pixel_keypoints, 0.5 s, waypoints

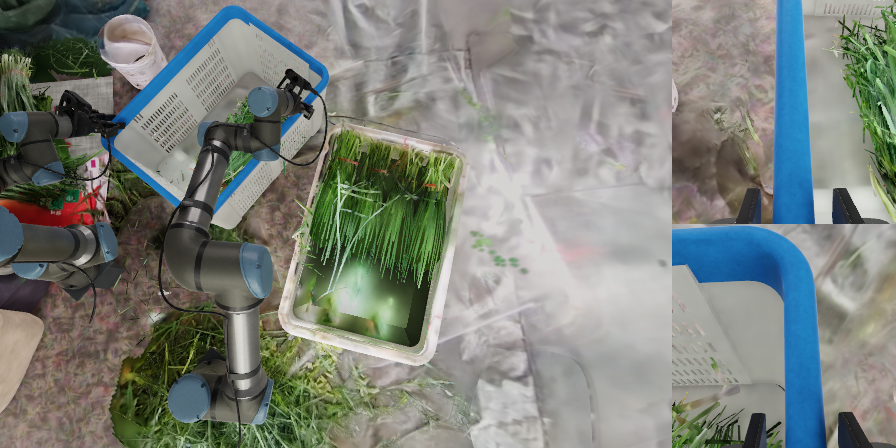R -104 -393 1326, 30 -26 92, 79 61 -9, 43. L -710 -332 1312, 41 -27 87, 78 59 -19, 43. Camera 1537, 0 -22 -98

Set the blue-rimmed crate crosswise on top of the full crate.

R454321503465318502473328504 L247351501286353503279343499
